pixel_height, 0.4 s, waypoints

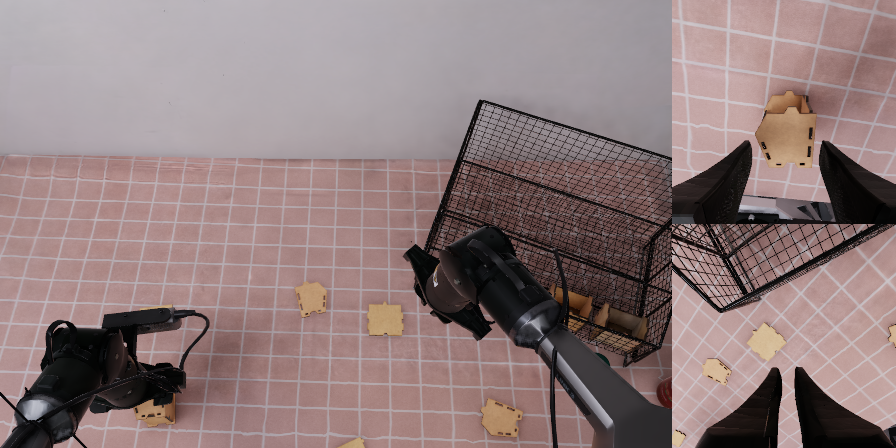R 142 785 294, -7 99 13, 64 15 -75, 12. L -265 855 181, 0 100 -1, 99 0 12, 54. Camera 939, 0 88 47, 100 -1 0

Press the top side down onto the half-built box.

R435303154500500500499 L147402079500501500471
